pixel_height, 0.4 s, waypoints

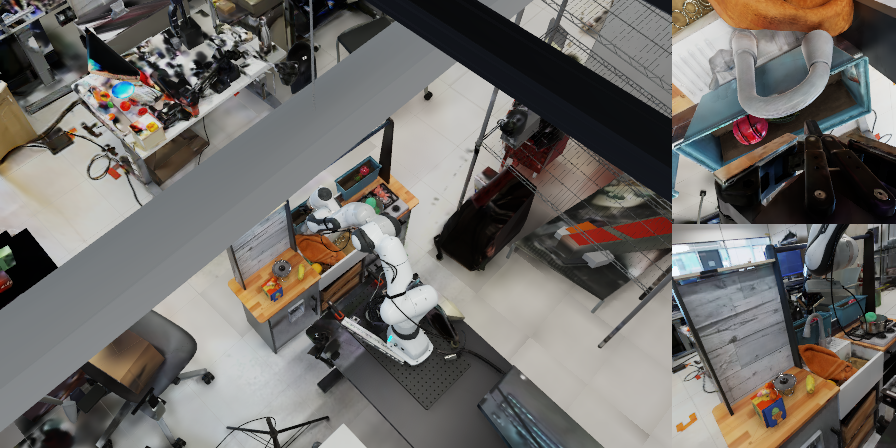R -122 2765 1726, -27 92 30, -94 -18 -29, 0. Camera 3153, 1 86 51, 100 -1 0

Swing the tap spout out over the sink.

R306212364503500501500
